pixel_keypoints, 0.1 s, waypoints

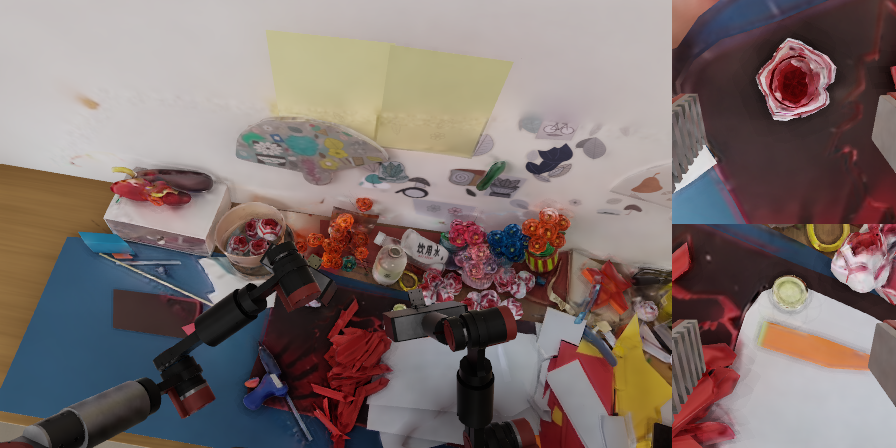R 154 184 1127, -9 6 99, 98 -16 10, 61. L -59 132 1178, 10 29 95, 84 49 -24, 64. Camera 1258, 2 -46 -89

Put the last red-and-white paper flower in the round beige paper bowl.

R599648496563643496604632497 L468586513494616512458585511
